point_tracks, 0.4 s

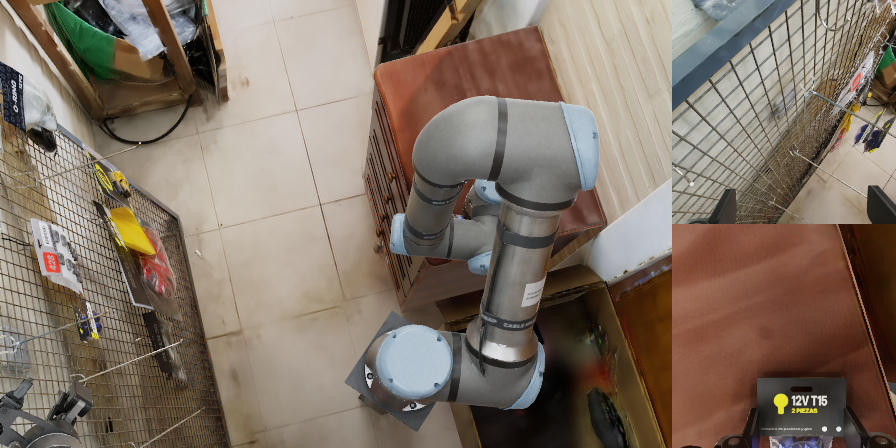R 293 2 1807, 0 24 97, -9 97 -24, 58. L -392 267 1120, -39 -7 92, 58 -80 18, 87. Camera 1764, 0 -24 -97
0: (480.8, 210.5, 1.690)
1: (472.6, 207.5, 1.816)
2: (470.6, 242.2, 1.797)
10: (49.5, 451.4, 1.010)
11: (68.6, 389.6, 1.130)
12: (17.3, 456.7, 1.111)

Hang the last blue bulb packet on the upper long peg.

0: (479.8, 208.6, 1.668)
1: (471.6, 205.6, 1.794)
2: (469.4, 240.7, 1.775)
